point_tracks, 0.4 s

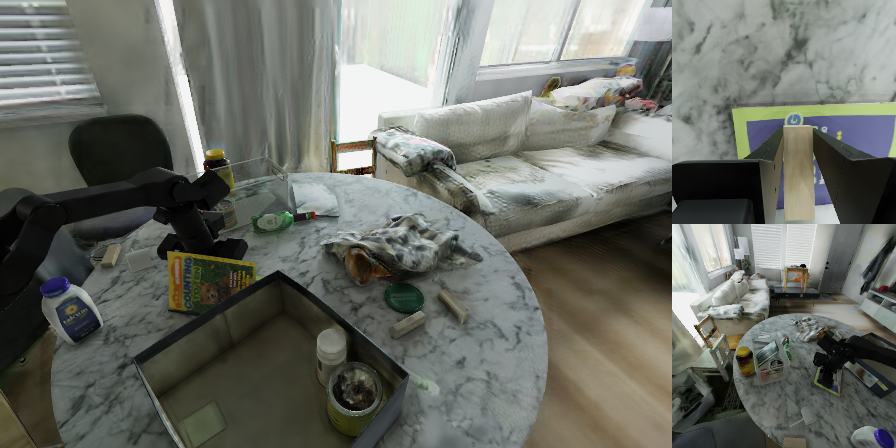R -279 105 765, 10 71 70, 98 7 -20, 21. Camera 562, 1 -82 -57
0: (193.5, 233.6, 0.682)
1: (206.1, 269.1, 0.769)
2: (222.1, 270.8, 0.761)

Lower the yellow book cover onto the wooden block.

0: (195.6, 233.9, 0.680)
1: (210.4, 268.9, 0.768)
2: (222.7, 271.8, 0.758)
